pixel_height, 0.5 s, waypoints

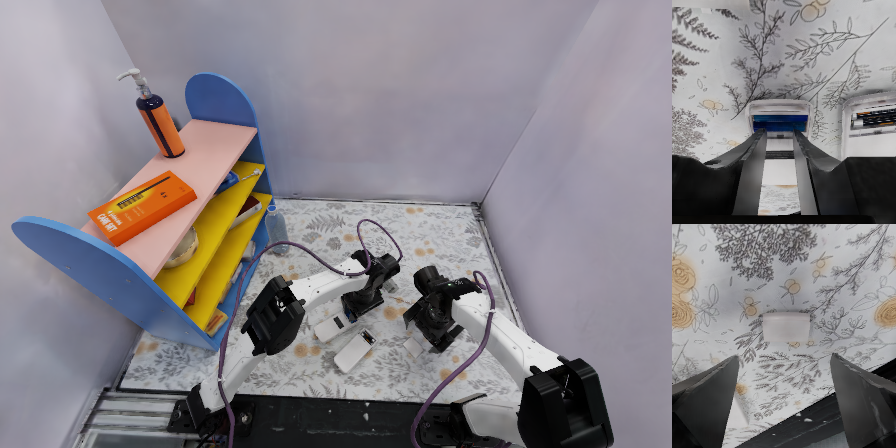R 245 795 266, 12 99 9, 62 -1 -78, 74. L 57 830 342, 1 100 2, 53 1 -85, 21. Camera 859, 1 77 64, 100 -1 0

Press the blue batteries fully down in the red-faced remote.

R421336064500500500501 L353308061505500493499
